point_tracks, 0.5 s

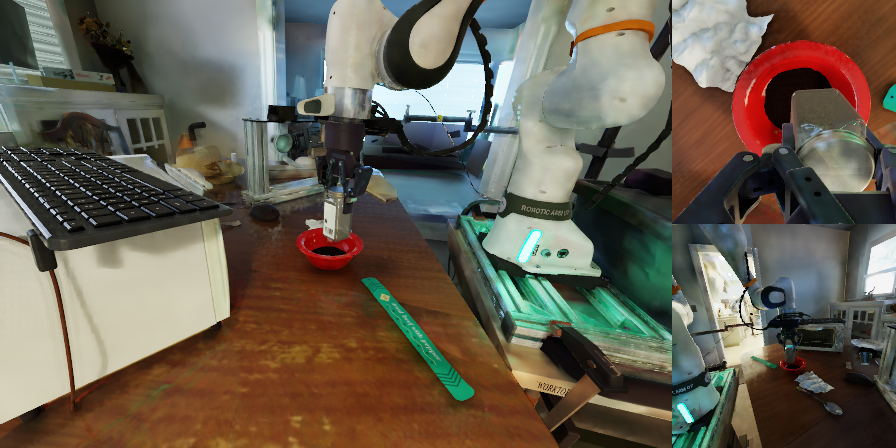R 6 -39 559, -7 91 40, 67 34 -66, 47. Camera 322, 6 -91 -40
0: (343.4, 145.8, 0.511)
1: (328.5, 200.6, 0.582)
2: (350.4, 210.1, 0.537)

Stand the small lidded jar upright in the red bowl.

0: (342.4, 146.5, 0.513)
1: (330.2, 202.1, 0.578)
2: (346.7, 209.3, 0.544)
